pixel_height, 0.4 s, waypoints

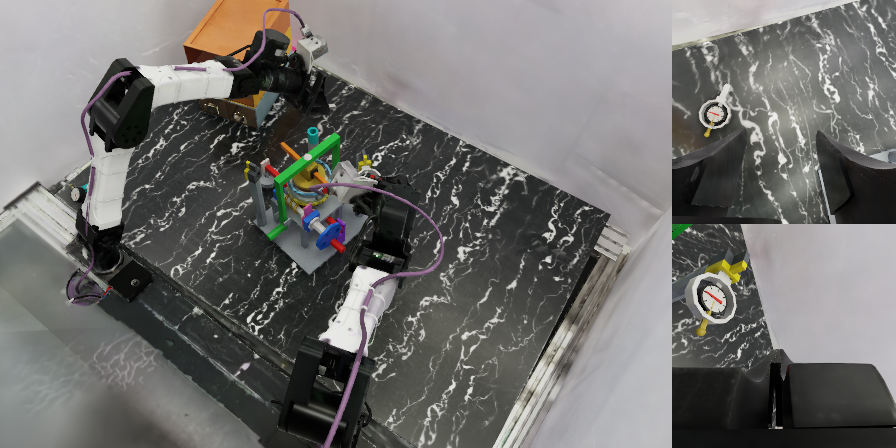R 121 849 626, -5 23 97, 45 -86 23, 0. L -31 963 931, 77 52 37, 52 -19 -83, 68. Camera 1105, 1 85 53, 100 -1 0

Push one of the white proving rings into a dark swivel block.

R398177226460526532500 L309099071517479509501
